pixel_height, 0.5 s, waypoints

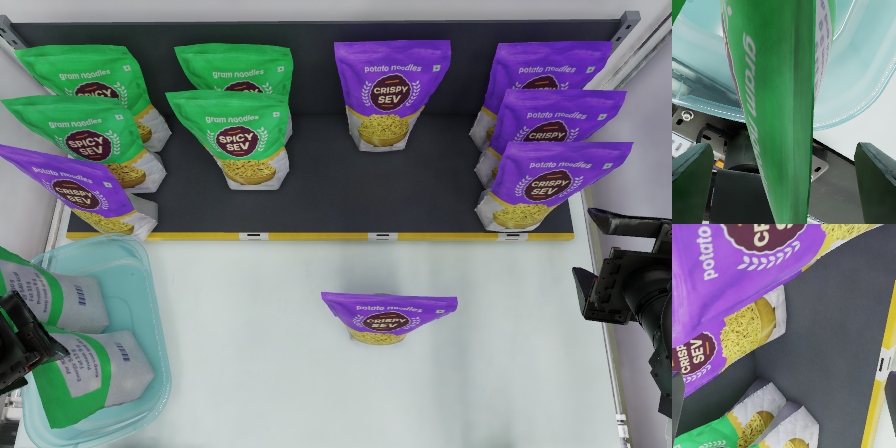R 331 575 163, 22 69 69, 0 70 -71, 84. L -422 646 17, -12 98 19, 81 -2 59, 61. Camera 902, -1 95 32, 100 1 0

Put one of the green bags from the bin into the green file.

R594245328500500500501 L037363254499500501439
